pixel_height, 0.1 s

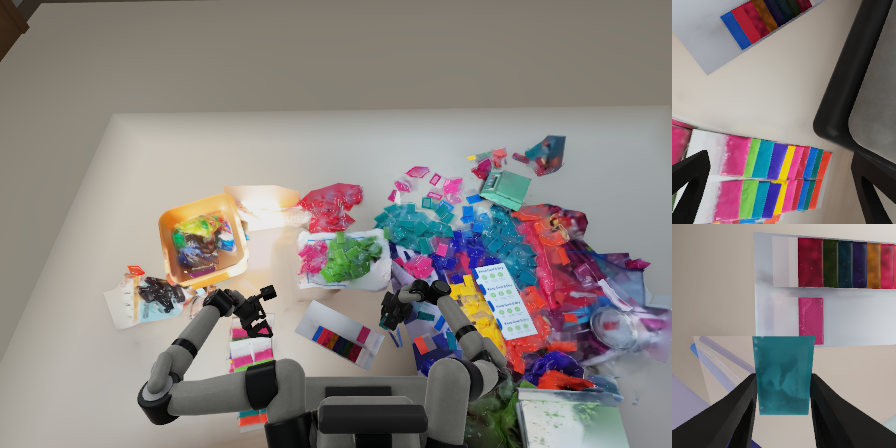R 157 1335 477, -36 89 -28, -86 -20 47, 33. L -243 1230 425, 53 83 -19, 39 -44 -81, 89. Camera 1465, -1 83 55, 100 2 0

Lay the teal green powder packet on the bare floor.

R383317146495505506495 L269325232494492493500
